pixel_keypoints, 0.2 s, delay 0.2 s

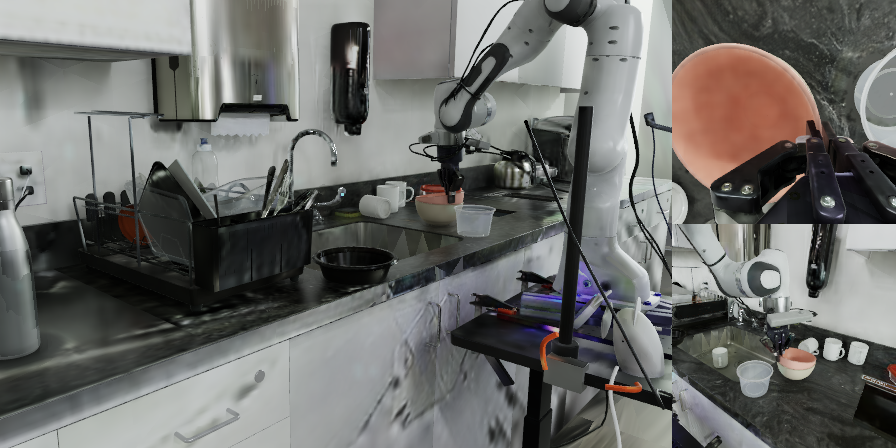R 344 -77 1714, 7 95 30, 29 27 -92, 4. Camera 353, 1 -98 -20

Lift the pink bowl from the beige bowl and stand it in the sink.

R613390497613449494614450499
